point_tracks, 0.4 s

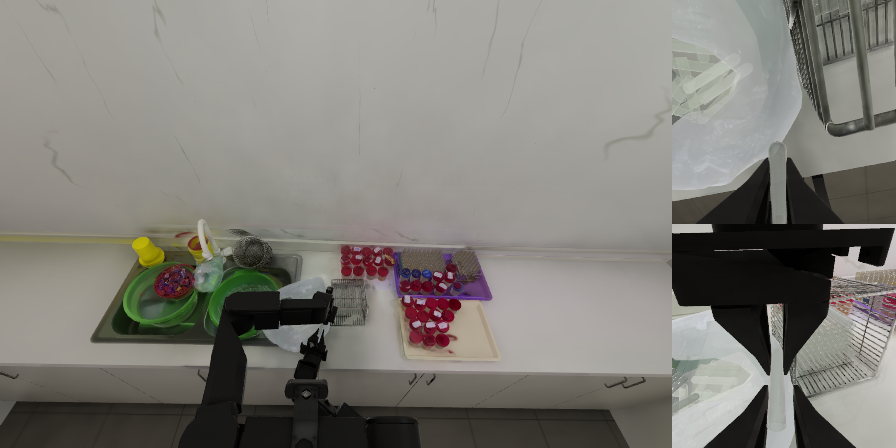R -61 424 1124, 26 -60 76, 96 23 -15, 17. L -53 393 1153, -4 69 72, 96 21 -15, 10. Camera 1234, 3 -68 -73
0: (310.4, 361.3, 1.033)
1: (316.1, 330.6, 1.127)
2: (325.0, 333.3, 1.121)
10: (323.1, 307.4, 1.066)
11: (326.5, 322.5, 1.151)
12: (319.4, 320.6, 1.155)

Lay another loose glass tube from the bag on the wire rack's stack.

0: (309.5, 362.0, 1.034)
1: (316.3, 331.8, 1.128)
2: (322.7, 333.6, 1.124)
10: (323.3, 307.2, 1.066)
11: (326.3, 322.3, 1.151)
12: (319.9, 320.5, 1.155)
